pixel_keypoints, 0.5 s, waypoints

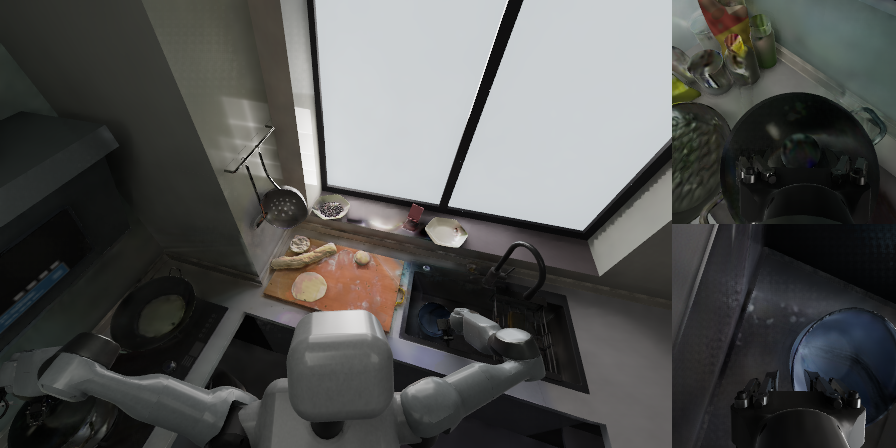R 515 547 1398, 2 53 85, -4 -85 53, 37. L -934 594 900, -43 74 51, -42 -67 62, 79. Camera 1499, -3 -67 -74

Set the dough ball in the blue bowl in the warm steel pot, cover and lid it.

R611657500604668507603661493 L205752500211765482208788519
